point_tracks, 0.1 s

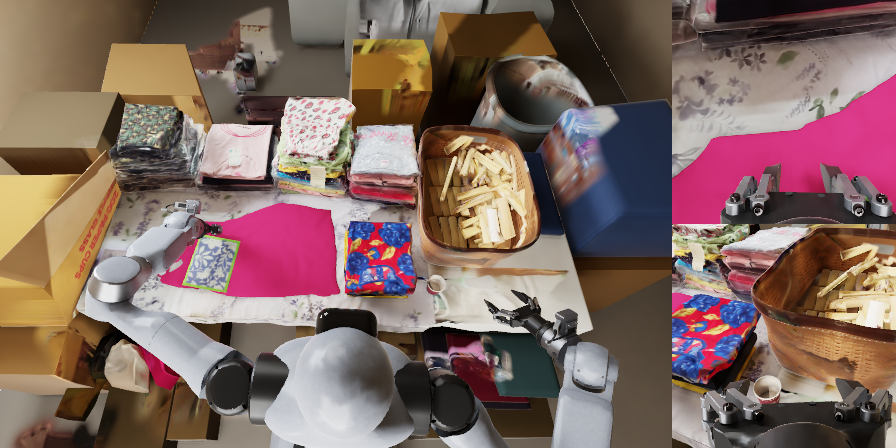R 467 206 1089, -30 -36 88, 94 -27 21, 90. L -459 19 1458, 6 3 100, 99 11 -6, 42. Camera 1323, 2 -50 -86
0: (530.3, 320.4, 0.983)
1: (482.4, 301.8, 1.077)
2: (515.0, 290.1, 1.100)
10: (203.6, 228.4, 1.338)
11: (224.1, 229.9, 1.456)
12: (208.5, 228.2, 1.460)

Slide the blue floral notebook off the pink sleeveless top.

10: (203.5, 231.8, 1.349)
11: (223.7, 233.3, 1.467)
12: (208.2, 231.4, 1.470)
